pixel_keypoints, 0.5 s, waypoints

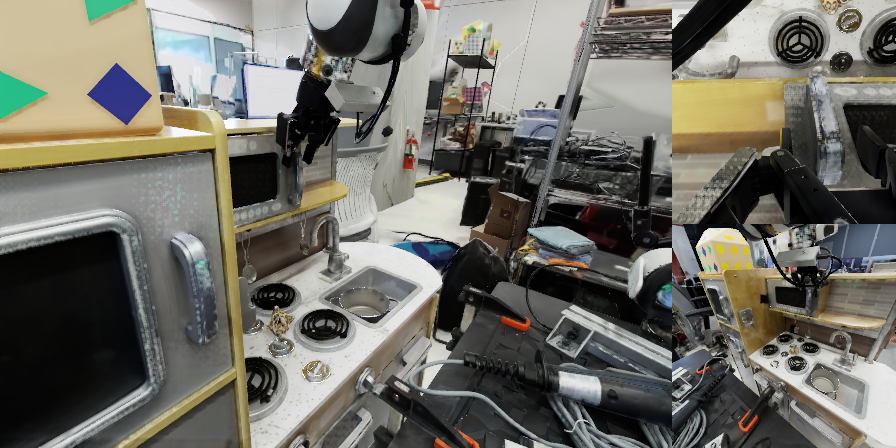R -75 -125 644, -32 77 55, -63 26 -73, 51. Camera 473, 4 -93 -36

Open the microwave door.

R480317501466405476457407526
